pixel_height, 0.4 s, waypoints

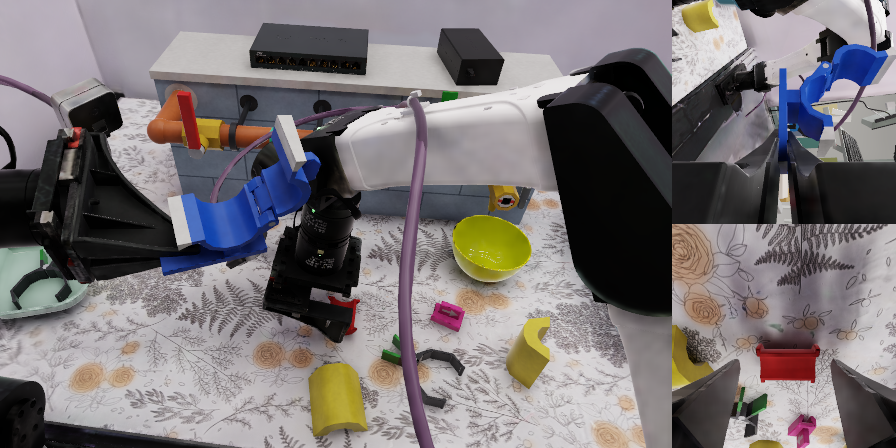R 17 491 351, -14 99 0, 12 1 99, 77. L -104 247 236, 98 8 20, 12 -97 -21, 6. Camera 519, 3 69 72, 100 -4 0

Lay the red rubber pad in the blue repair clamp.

R331314014501500502501 L184240272499500500494
